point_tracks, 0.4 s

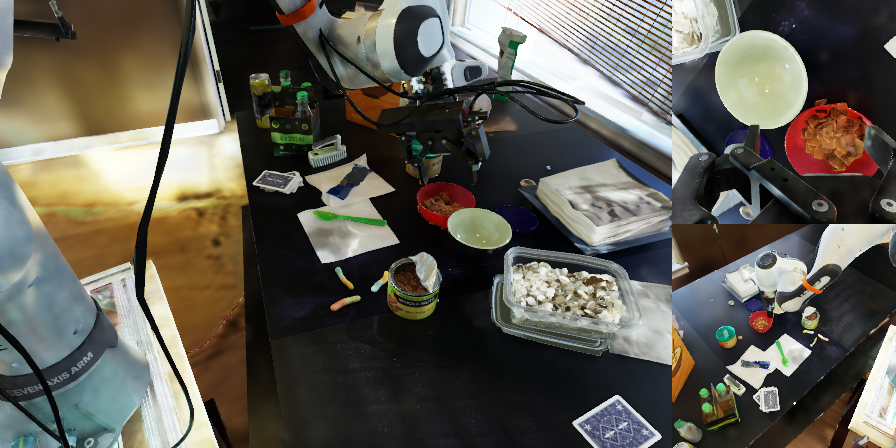R 208 -77 746, 30 82 49, -81 -5 58, 88. Camera 553, -3 -77 -64
0: (437.1, 120.9, 0.688)
1: (478.2, 182.1, 0.715)
2: (421.3, 182.6, 0.777)

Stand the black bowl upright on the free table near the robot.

0: (431.8, 124.4, 0.668)
1: (474.6, 186.6, 0.696)
2: (415.8, 187.4, 0.758)
